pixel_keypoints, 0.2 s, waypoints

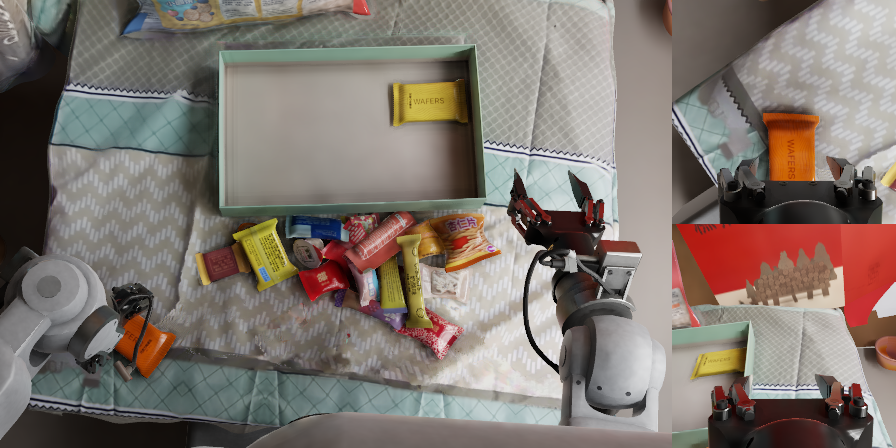R 262 -61 1103, -7 -69 72, 99 3 12, 69. L -273 142 1143, 0 21 98, 59 -79 17, 76. Camera 1176, 0 -21 -98

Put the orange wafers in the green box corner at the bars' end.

R731528500672426500740431500 L271650510316622509273706510
